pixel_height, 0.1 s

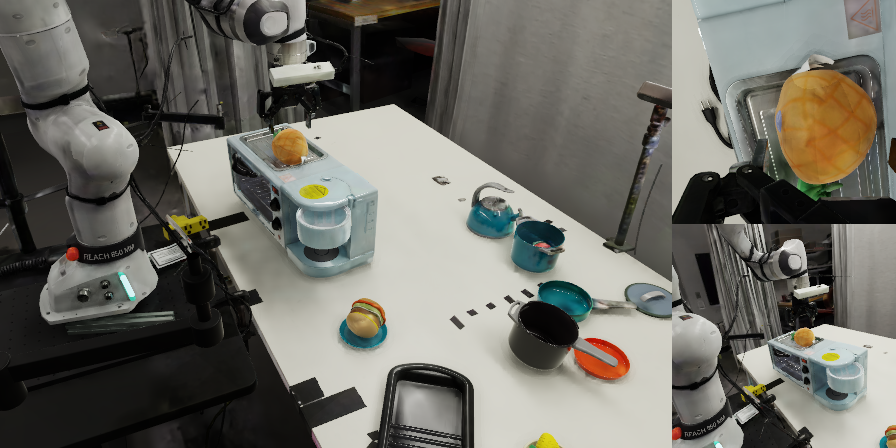R -110 527 1182, 0 100 0, -93 0 -36, 87. Camera 805, 0 56 83, 100 0 0

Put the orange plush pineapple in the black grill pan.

R290139257500500500501
